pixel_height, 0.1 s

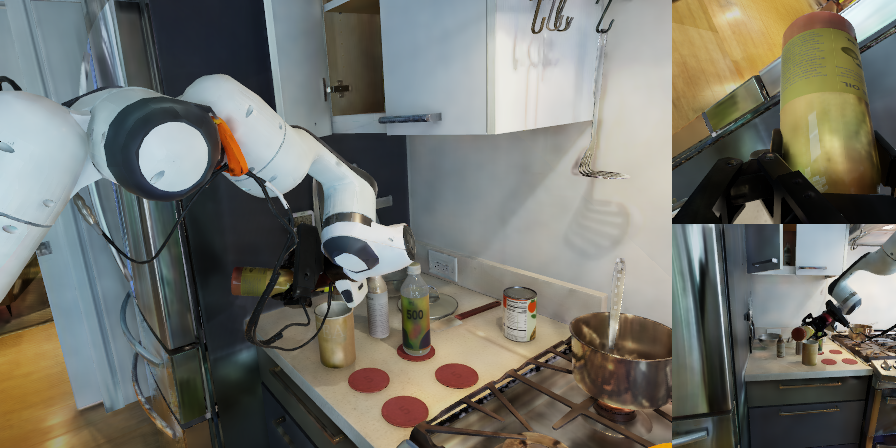R -163 362 922, -81 35 47, 8 -72 69, 63. Camera 565, -2 25 97, 100 9 0

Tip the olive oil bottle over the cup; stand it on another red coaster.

R277283206500499503459
